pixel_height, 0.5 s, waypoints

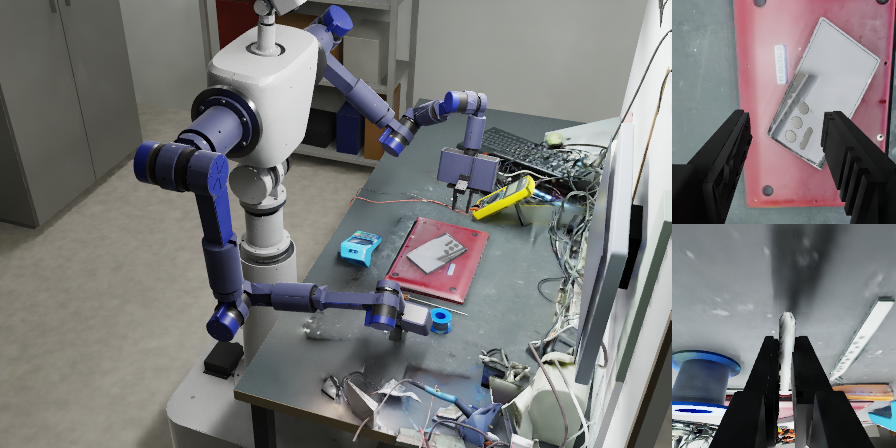R 170 1236 1351, 21 85 49, -91 -1 41, 5. L 339 1079 1660, -11 97 -23, -92 -1 40, 30. Base. Head 0 58. Camera 1272, 0 56 83, 100 0 0

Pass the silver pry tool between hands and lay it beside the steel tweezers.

R404333019500500499495 L461207193500500500499 E500500
